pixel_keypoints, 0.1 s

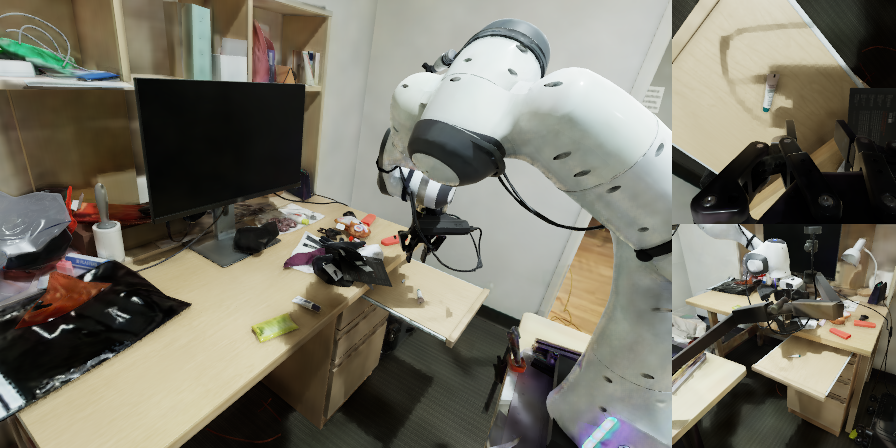R 236 101 1049, -10 85 52, -99 -1 -16, 40. Camera 590, 10 -90 -42

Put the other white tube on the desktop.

R598513556596562547580560554
